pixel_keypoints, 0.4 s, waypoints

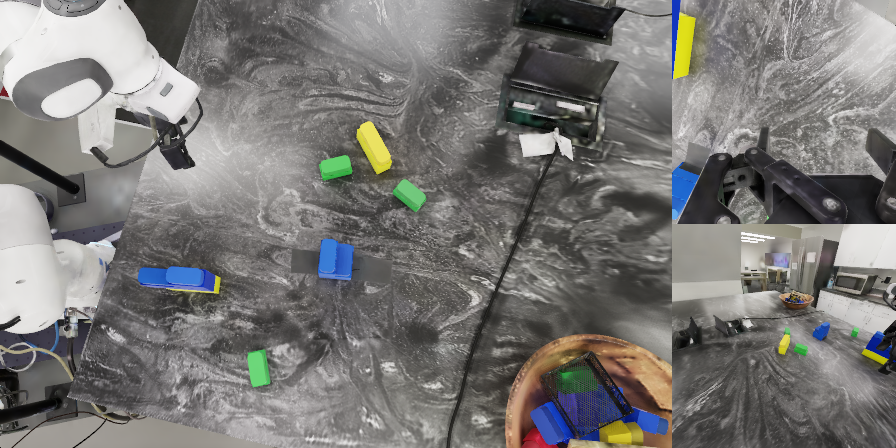R -270 -142 864, 7 35 94, -26 -90 35, 88. Camera 961, 0 -23 -97

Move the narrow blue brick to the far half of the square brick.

R357366482383458487377378485
